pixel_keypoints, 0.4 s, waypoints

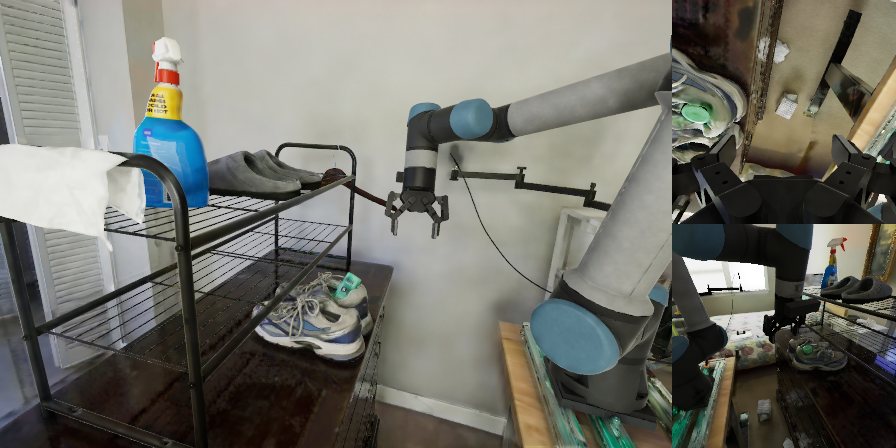R 187 25 777, -8 100 1, 100 8 -5, 85. Camera 447, 5 -96 -26

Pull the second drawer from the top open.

R580506706556561704589568636
